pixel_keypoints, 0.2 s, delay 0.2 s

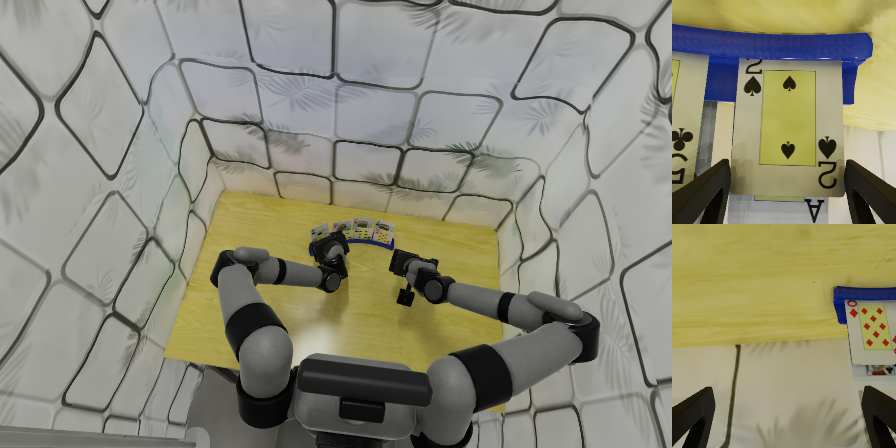R 226 109 1165, 15 -12 98, -96 -26 11, 79. L -42 51 1266, -35 -29 89, -89 39 -22, 61. Camera 1210, 3 -49 -87

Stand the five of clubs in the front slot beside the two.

R578570500595562499559547500 L500543500473532499500515501
